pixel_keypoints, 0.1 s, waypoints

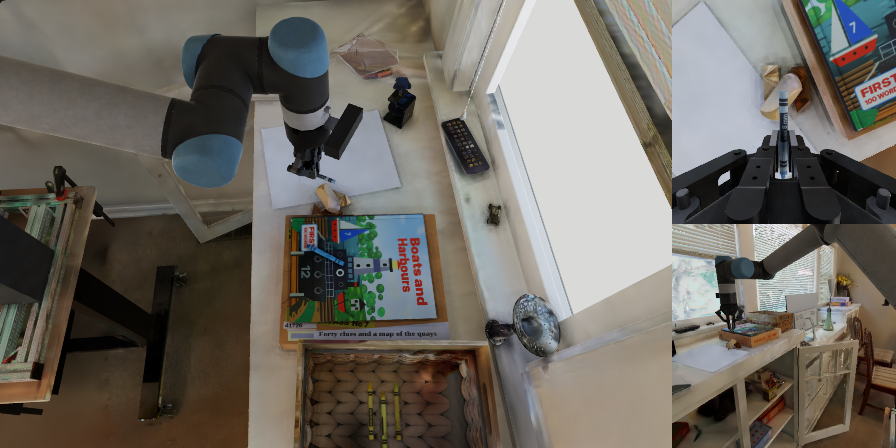R -45 -105 814, 1 45 89, -43 81 -40, 7. Camera 800, -1 -45 -89

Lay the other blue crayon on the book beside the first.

R490432434495480441489493444
